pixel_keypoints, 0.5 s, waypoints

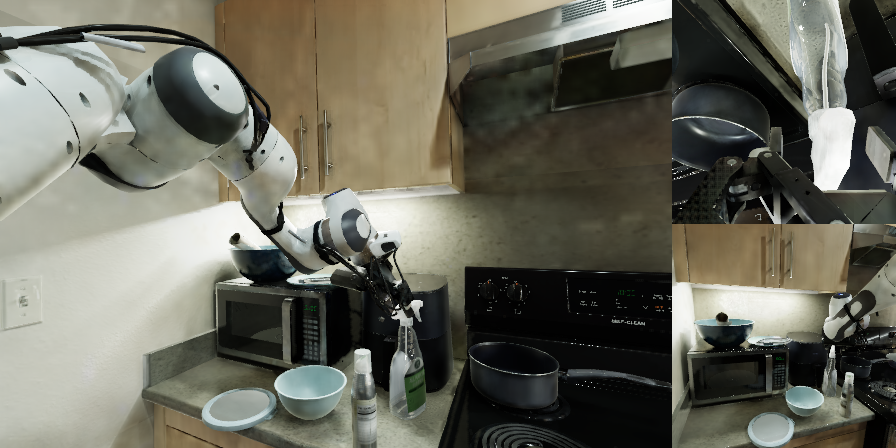R 163 220 823, 49 84 22, -49 5 87, 64. Camera 472, -2 -100 1

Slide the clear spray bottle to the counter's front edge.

R548584515579645524559635514
